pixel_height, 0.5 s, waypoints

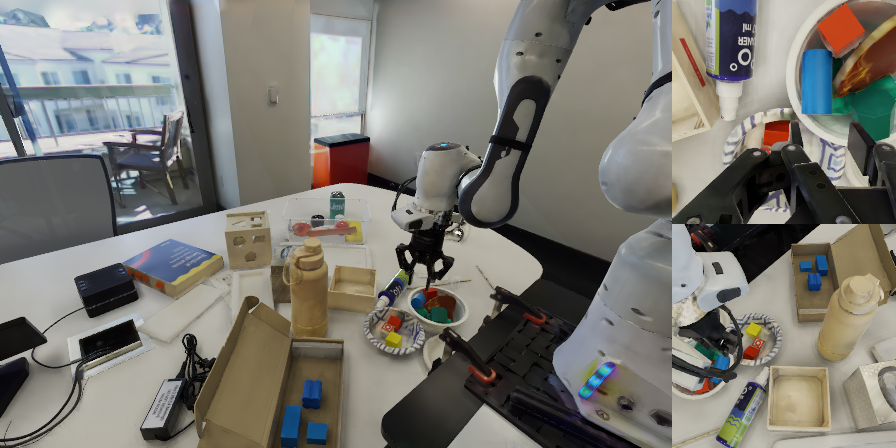R 221 499 661, 0 100 -1, 88 0 -47, 39. Camera 631, 1 46 89, 100 -2 0

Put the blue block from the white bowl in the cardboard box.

R416297082500501500501
